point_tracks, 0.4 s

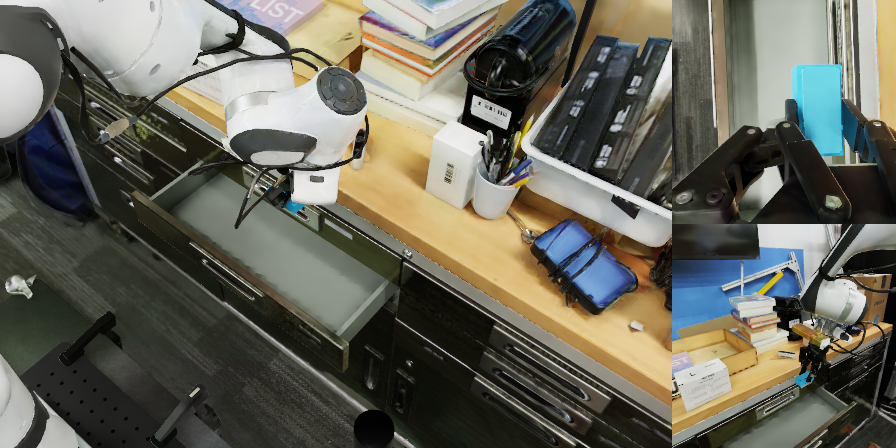R -82 -52 1107, -27 33 91, 67 -62 42, 33. Camera 1157, 0 -65 -76
0: (304.1, 165.3, 0.998)
1: (277.9, 203.0, 1.096)
2: (299.1, 184.7, 1.118)

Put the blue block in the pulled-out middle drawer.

0: (322.2, 237.9, 1.079)
1: (301.2, 262.6, 1.182)
2: (308.4, 255.4, 1.191)
